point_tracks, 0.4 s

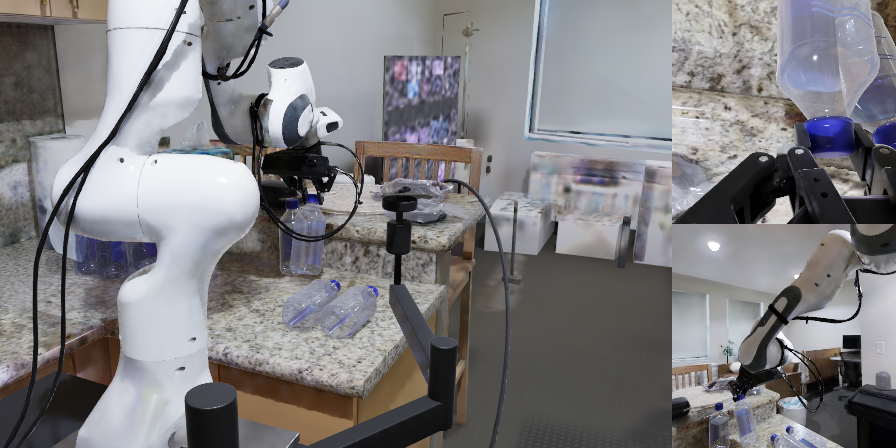R -51 -58 1399, 13 72 68, -96 -7 26, 31. Camera 500, 0 -97 -26
0: (305.0, 156.3, 1.318)
1: (324.4, 199.1, 1.393)
2: (302.8, 197.7, 1.406)

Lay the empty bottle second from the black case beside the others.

0: (299.3, 172.5, 1.312)
1: (309.6, 228.8, 1.329)
2: (288.6, 226.2, 1.349)
